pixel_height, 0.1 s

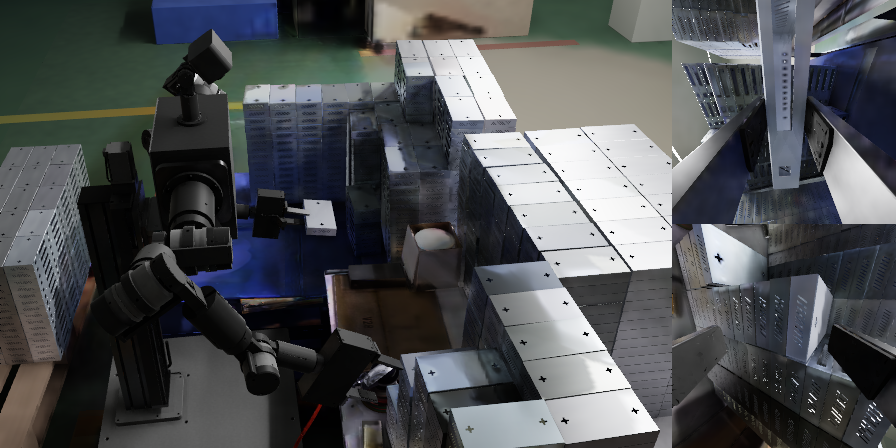R 96 1089 1029, 81 53 23, 51 -85 14, 85. L -100 1281 1909, 98 17 10, -17 98 -2, 28. Camera 1416, 0 56 83, 100 0 0

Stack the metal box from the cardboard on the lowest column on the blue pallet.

R382382325500500500501 L307208135501498494472
